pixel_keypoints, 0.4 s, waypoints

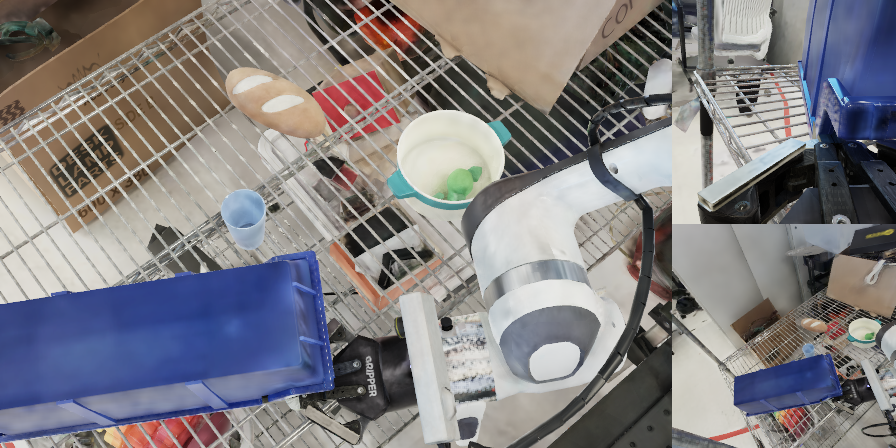R -63 174 827, -98 19 9, -16 -95 28, 4. Camera 864, 0 -44 -90

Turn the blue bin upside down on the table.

R551744512441795515438768516
